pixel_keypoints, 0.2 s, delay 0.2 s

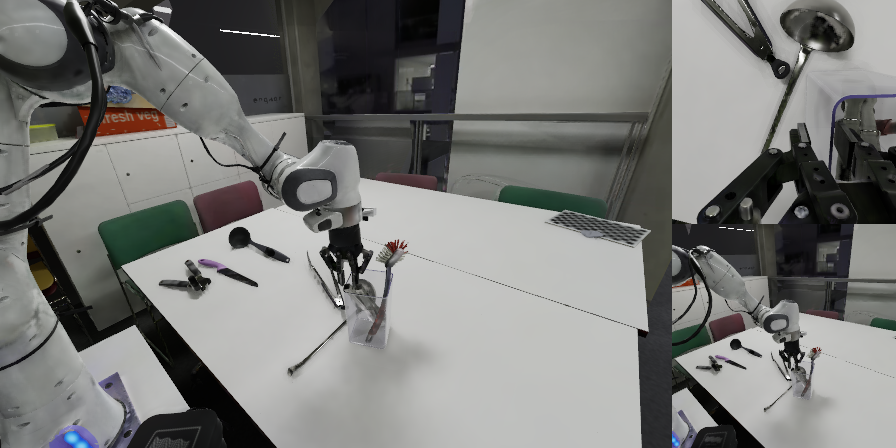R 31 143 731, 9 91 40, 95 5 -32, 28. Camera 586, -6 -91 -42

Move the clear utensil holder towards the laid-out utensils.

R511524502510585496517586508
